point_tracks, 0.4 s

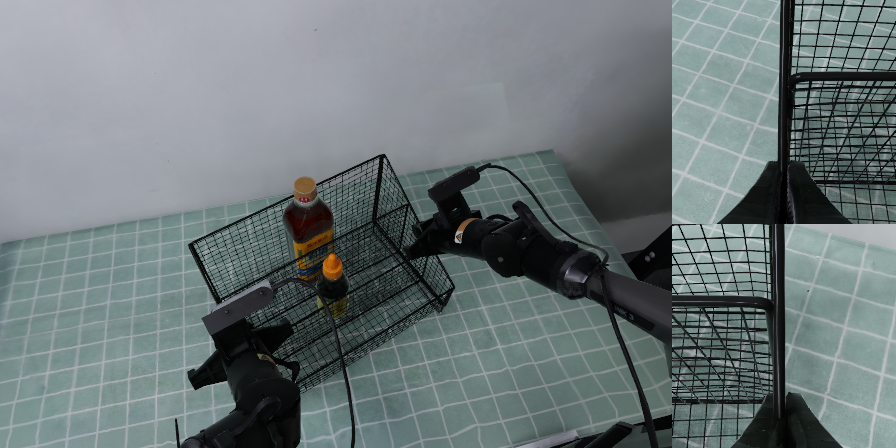R 145 9 757, -36 -7 93, 86 -42 30, 2. L -153 157 643, -40 -17 90, 85 -43 30, 2. Camera 790, 0 -56 -83
0: (463.6, 235.8, 0.646)
1: (414.9, 232.0, 0.754)
2: (425.0, 226.6, 0.761)
10: (250.2, 369.1, 0.535)
11: (238.9, 327.1, 0.647)
12: (225.1, 334.5, 0.640)

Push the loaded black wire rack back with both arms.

0: (461.2, 227.9, 0.646)
1: (413.2, 224.5, 0.755)
2: (422.4, 219.6, 0.761)
10: (249.6, 359.8, 0.542)
11: (238.2, 320.1, 0.653)
12: (225.5, 326.9, 0.647)
